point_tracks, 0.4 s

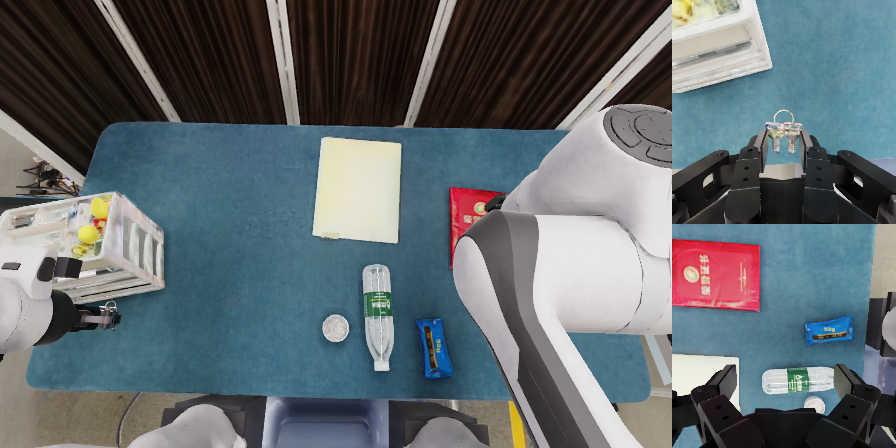R 240 56 570, 2 38 93, -3 93 -37, 85. L -393 157 605, 4 27 96, 100 5 -5, 28. Camera 856, 1 -36 -93
0: (523.7, 232.3, 0.459)
1: (484.3, 228.3, 0.589)
2: (492.8, 292.5, 0.550)
10: (42.3, 316.6, 0.489)
11: (114.9, 319.0, 0.604)
12: (87.1, 317.1, 0.606)

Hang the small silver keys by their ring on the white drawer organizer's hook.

10: (8.1, 328.6, 0.483)
11: (76.5, 317.6, 0.602)
12: (64.0, 319.2, 0.601)
